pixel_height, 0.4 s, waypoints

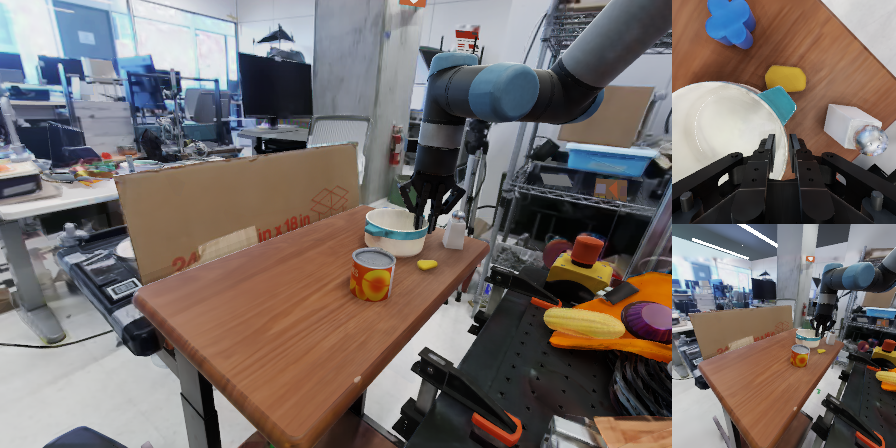R 195 234 610, 0 100 0, 100 0 2, 15. Camera 282, 2 38 93, 100 -7 0

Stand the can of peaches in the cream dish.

R427211074500500500509
